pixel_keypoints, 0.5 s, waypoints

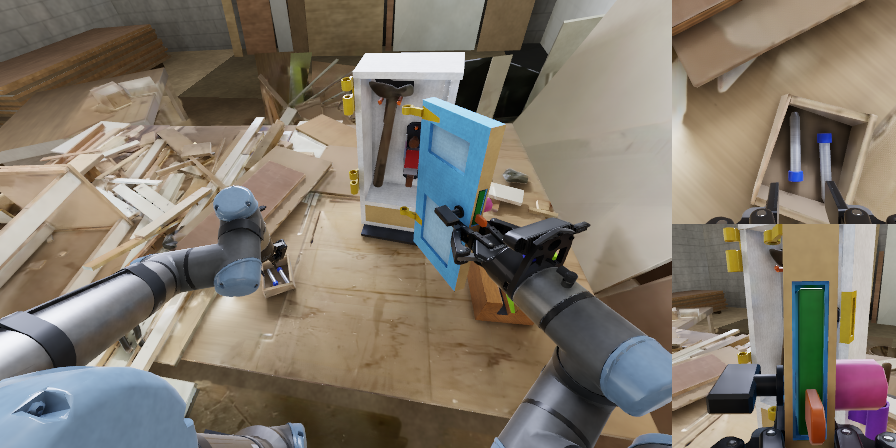R 239 -8 525, -28 -57 77, 95 -28 14, 25. L -191 125 772, -1 53 85, 84 -46 30, 35. Camera 734, -10 -67 -74

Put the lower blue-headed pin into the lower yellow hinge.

R623530685579477629586471624 L423537500440560498425572501
